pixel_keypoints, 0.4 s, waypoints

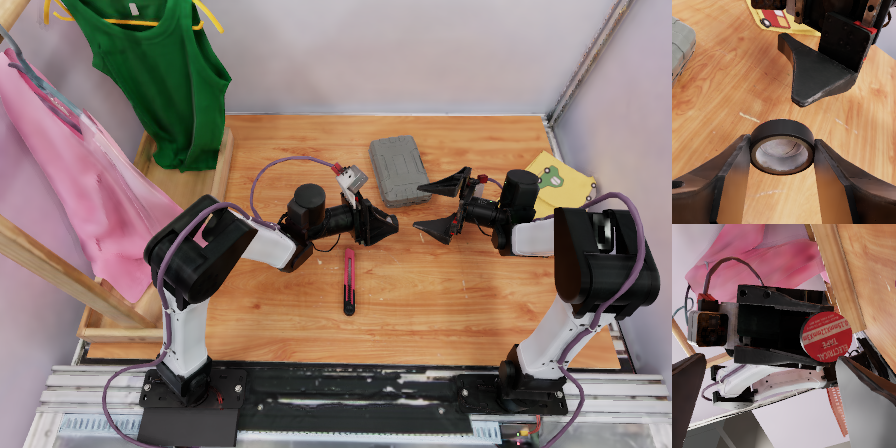R 180 -38 844, -89 -28 37, -1 81 59, 87. L 112 -5 858, 94 -24 23, 32 49 -81, 41. Camera 854, -2 -51 -86

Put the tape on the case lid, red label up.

R641500503588442505581511504 L500505486556485495553478456
